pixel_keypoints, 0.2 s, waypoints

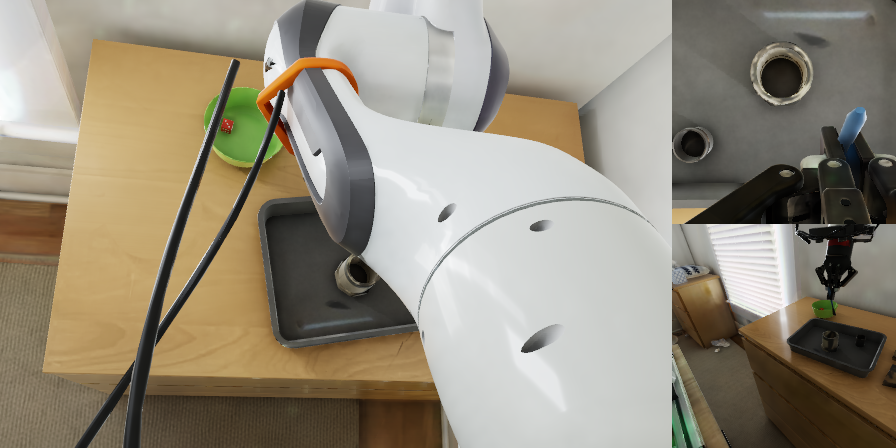R 29 -19 747, -16 60 78, -96 9 -26, 7. Camera 850, 23 -30 -93

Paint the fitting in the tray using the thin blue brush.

R510370506495434526479435529
